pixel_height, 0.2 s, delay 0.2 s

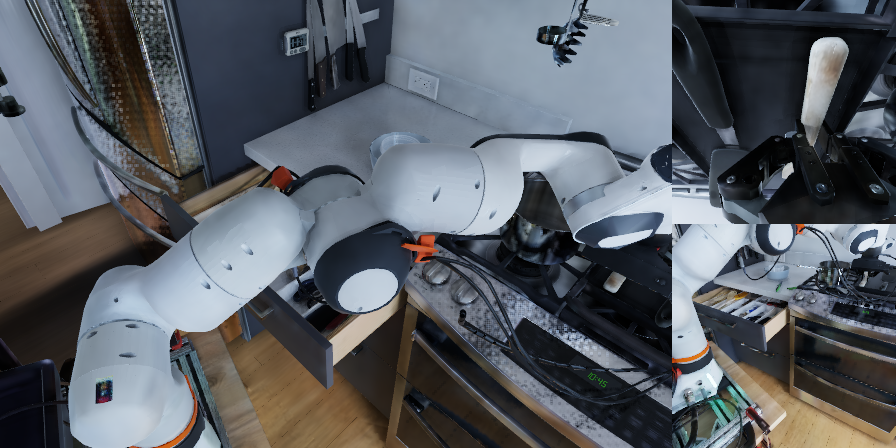R 560 632 603, 34 88 33, -70 1 71, 21. Camera 720, 0 66 75, 100 1 0

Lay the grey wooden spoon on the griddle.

R634261086503499497523
